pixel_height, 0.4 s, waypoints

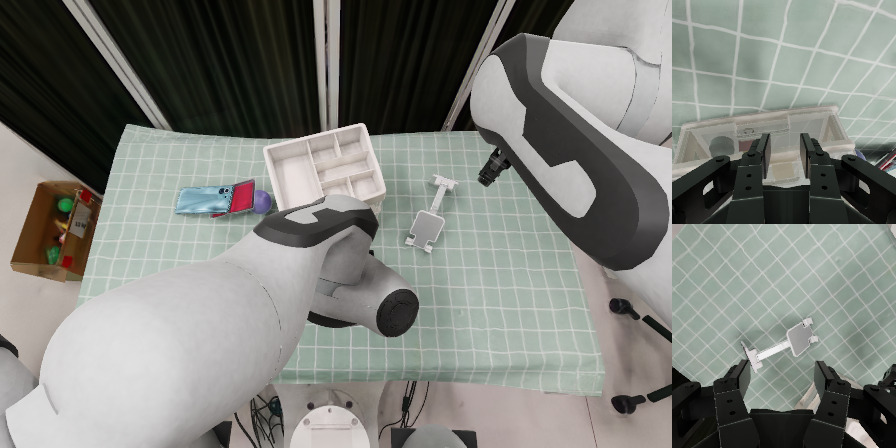R 278 527 321, 0 100 0, -69 -1 -73, 55. L 1 756 237, -26 82 51, -95 -14 -27, 26. Camera 848, 1 93 38, 100 -1 0

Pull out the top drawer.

R497166321500500501499 L340240155507500485501
